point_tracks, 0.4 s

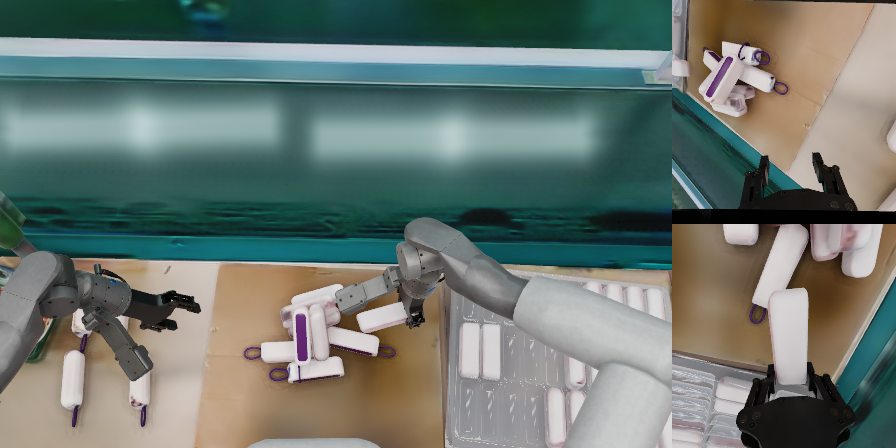R 134 164 1150, -1 45 89, -27 -86 43, 36. L -277 168 1102, 54 31 79, -77 55 31, 54. Camera 1197, 1 -45 -89
0: (414.8, 288.0, 1.043)
1: (411.5, 324.4, 1.138)
2: (402.0, 297.2, 1.162)
10: (129.5, 303.0, 1.007)
11: (168.8, 326.8, 1.113)
12: (197.2, 306.0, 1.090)

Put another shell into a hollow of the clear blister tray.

0: (490.5, 291.7, 1.015)
1: (480.1, 317.7, 1.119)
2: (470.6, 311.8, 1.124)
10: (147.7, 291.6, 1.012)
11: (194.7, 313.5, 1.113)
12: (218.1, 289.0, 1.083)
